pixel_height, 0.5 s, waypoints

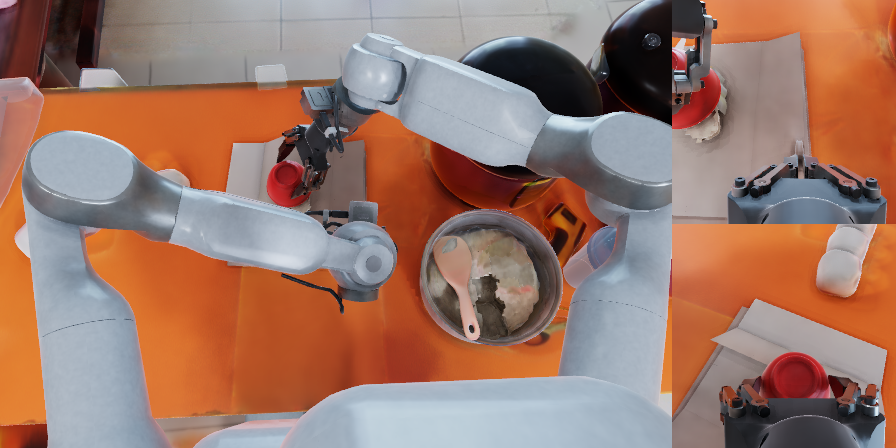R -93 868 384, -49 85 -19, -37 -1 93, 78. L 45 917 302, 2 88 47, 100 0 -5, 8. Camera 964, 0 95 32, 100 0 0

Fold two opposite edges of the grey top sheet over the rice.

R283178098500501484494 L353224067499500500492
